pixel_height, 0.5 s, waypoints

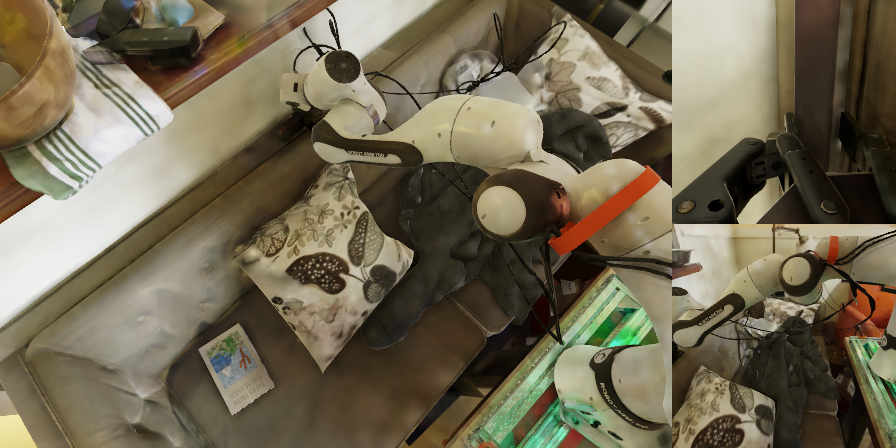R -99 848 671, -33 88 35, 61 48 -64, 36. Camera 1122, 0 92 39, 100 0 0

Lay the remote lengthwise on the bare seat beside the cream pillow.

R300118272502500502509
